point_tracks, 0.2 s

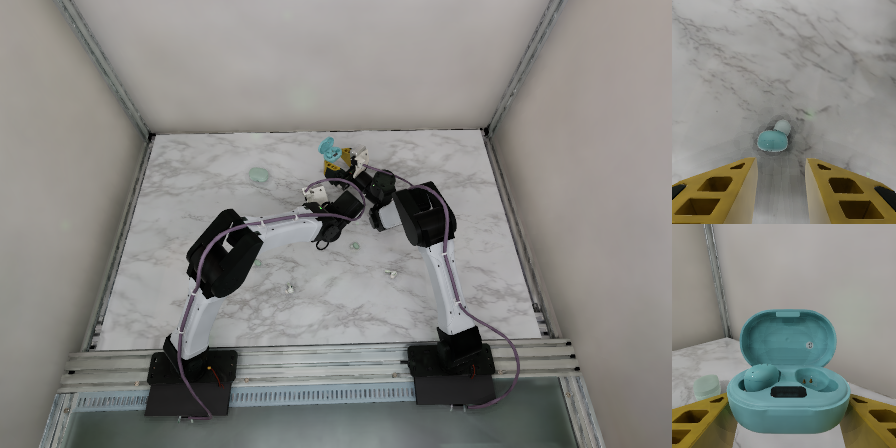R -8 -192 1067, -74 -65 18, 65 -62 44, 58. L -53 -19 1045, -20 -18 96, 94 -30 14, 27. Camera 938, 1 -50 -87
0: (364.3, 183.7, 1.045)
1: (324.2, 165.1, 1.050)
2: (341.7, 150.6, 1.084)
10: (324.5, 225.2, 0.929)
11: (325.1, 215.1, 1.048)
12: (309.5, 219.9, 1.041)

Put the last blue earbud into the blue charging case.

0: (364.3, 183.7, 1.045)
1: (328.9, 161.2, 1.059)
2: (337.2, 154.3, 1.075)
10: (323.9, 227.9, 0.932)
11: (323.2, 216.1, 1.050)
12: (307.5, 220.4, 1.042)
